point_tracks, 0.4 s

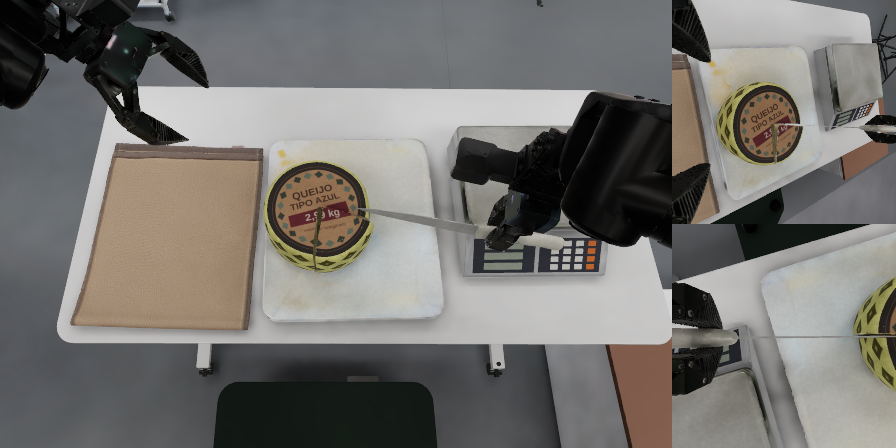R 258 16 730, -8 36 93, 27 -89 36, 16. L -197 -158 670, 62 41 67, -20 91 -37, 94. Camera 866, 1 -37 -93
0: (527.0, 205.1, 0.618)
1: (490.6, 243.7, 0.723)
2: (493.6, 224.3, 0.736)
10: (132.5, 69.0, 0.590)
11: (194.2, 151.7, 0.649)
12: (217.4, 89.7, 0.691)

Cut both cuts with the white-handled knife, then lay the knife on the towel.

0: (523.4, 208.0, 0.629)
1: (488.8, 241.3, 0.737)
2: (490.5, 230.5, 0.744)
10: (132.6, 69.0, 0.590)
11: (194.1, 151.8, 0.649)
12: (217.4, 89.7, 0.691)
